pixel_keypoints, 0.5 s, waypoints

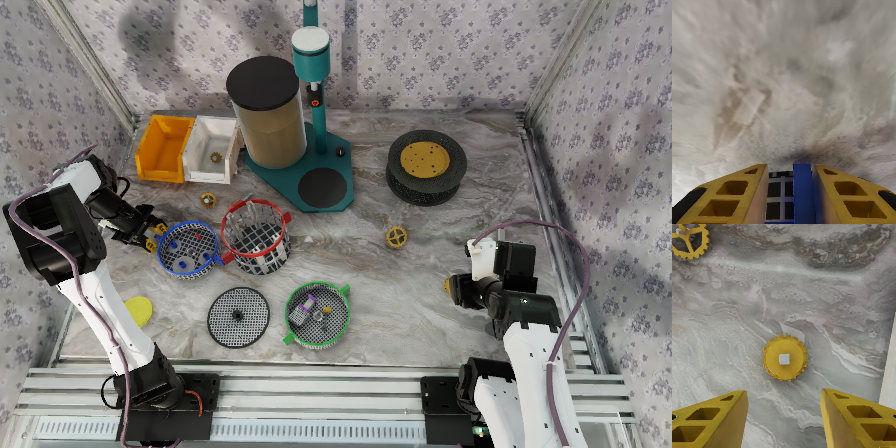R 277 123 823, -5 -3 100, 99 -11 5, 41. L -431 44 968, 41 57 72, 38 -82 43, 23. Camera 877, -2 -48 -88

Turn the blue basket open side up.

R658607499616592499648586499 L286484496331515496319541492
